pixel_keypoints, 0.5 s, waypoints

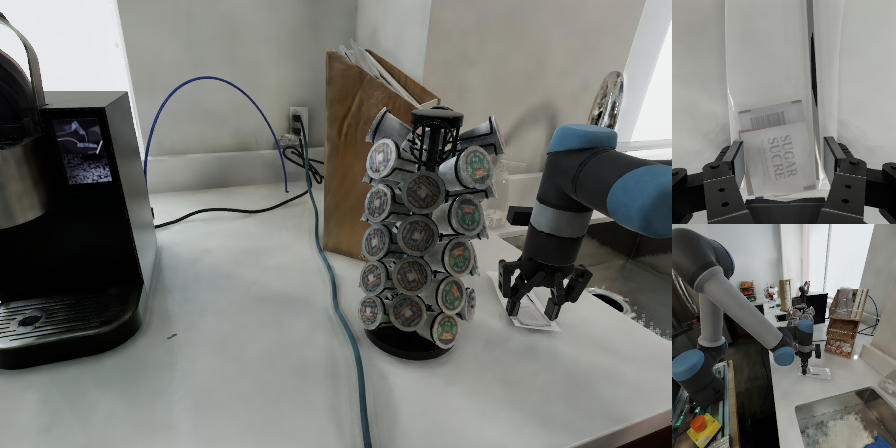R 327 145 647, -3 91 42, 100 6 -5, 50. Camera 411, 3 -91 -42

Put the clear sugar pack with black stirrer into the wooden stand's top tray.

R746449427701550440730552456
